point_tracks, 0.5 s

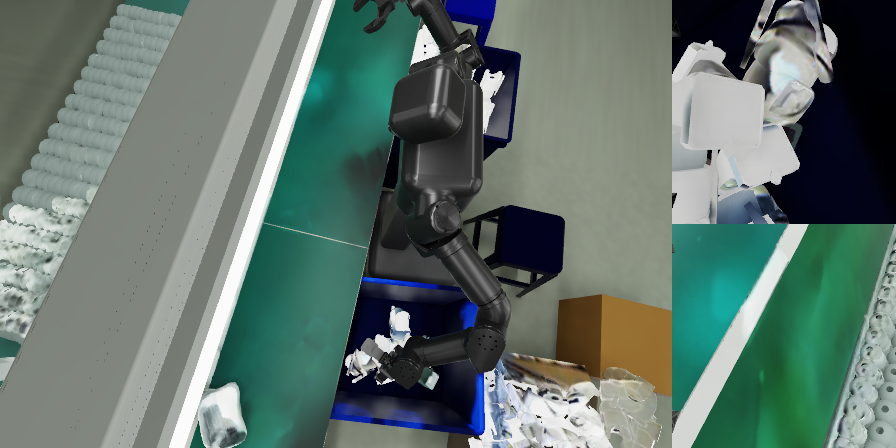R 74 -728 1260, -77 43 48, -34 -90 26, 94. L 194 520 1305, 2 29 96, 62 -75 22, 94. Camera 1602, 0 -30 -96
0: (383.8, -0.8, 1.202)
1: (362.1, 35.6, 1.245)
2: (350.7, 11.9, 1.274)
10: (392.0, 365.3, 1.190)
11: (396.4, 349.4, 1.317)
12: (378.6, 375.0, 1.292)

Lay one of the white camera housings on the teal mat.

10: (390.6, 364.8, 1.217)
11: (397.3, 351.3, 1.342)
12: (377.3, 374.1, 1.320)
